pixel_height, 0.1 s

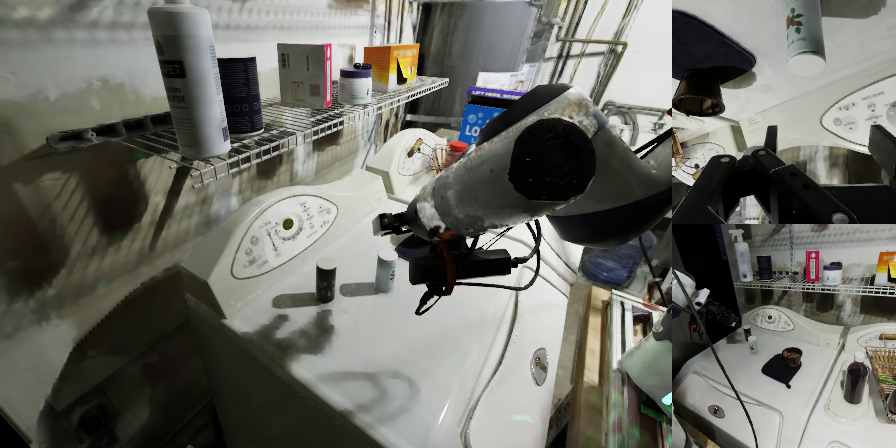R 129 318 498, -14 68 72, -98 0 -18, 66. Camera 505, 2 53 85, 100 -3 0

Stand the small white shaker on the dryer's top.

R403228191500500498501
